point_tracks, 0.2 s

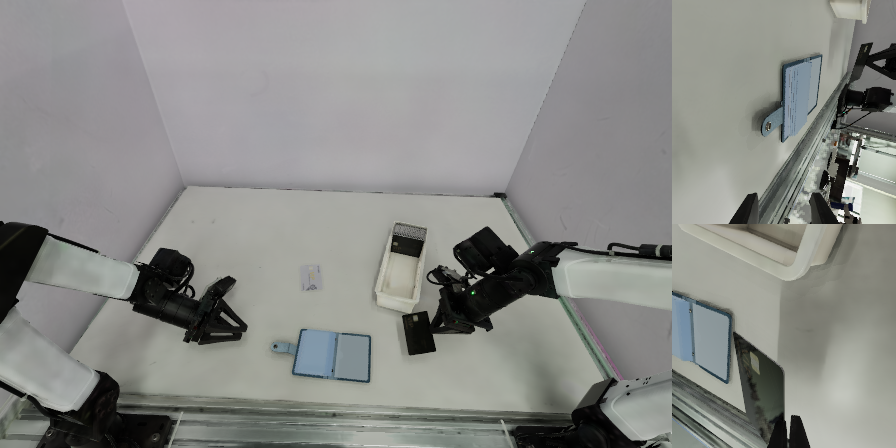R 197 206 654, -50 61 61, 86 32 39, 1. L -199 217 666, 87 42 25, 49 -64 -59, 30. Camera 664, 2 -76 -65
0: (482.1, 299.1, 0.580)
1: (431.5, 326.6, 0.650)
2: (439.3, 328.7, 0.658)
10: (178.8, 309.9, 0.636)
11: (241.5, 325.5, 0.651)
12: (233.8, 336.6, 0.681)

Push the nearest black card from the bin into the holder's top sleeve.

0: (484.3, 322.9, 0.578)
1: (427.5, 342.9, 0.645)
2: (434.4, 346.6, 0.652)
10: (178.8, 309.9, 0.636)
11: (241.5, 325.4, 0.651)
12: (233.8, 336.6, 0.681)
